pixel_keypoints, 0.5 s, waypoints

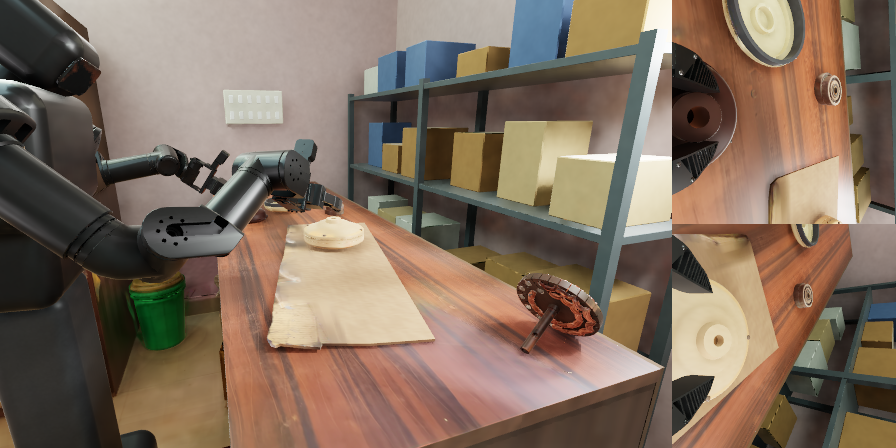R -33 -46 1012, 31 20 93, 94 7 -33, 75. L -326 -72 1357, 83 52 22, 9 26 -96, 47. Camera 352, -1 -96 -27

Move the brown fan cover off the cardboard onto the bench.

R475462511475477511508482507 L385446500414472516414471484
